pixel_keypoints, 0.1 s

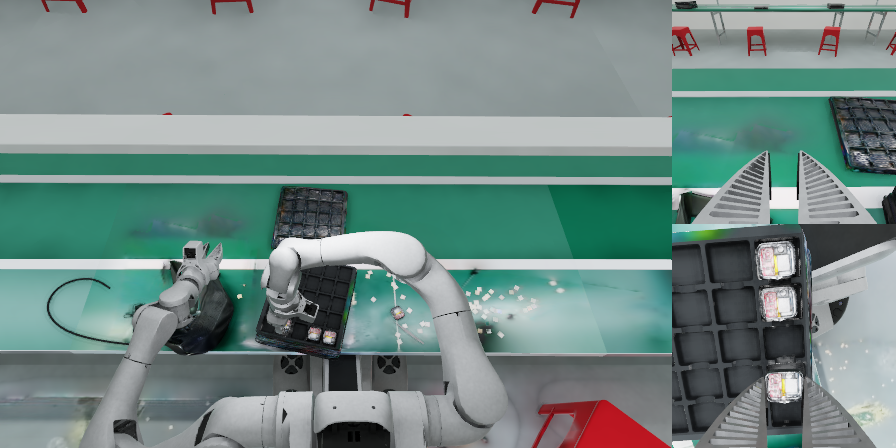R -158 304 1246, -9 51 85, -28 81 -52, 41. L -393 74 1306, 0 -38 92, 100 1 1, 30. Camera 1341, 1 -54 -84

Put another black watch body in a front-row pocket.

R447630505450637503445661507 L367561500387535500369535500
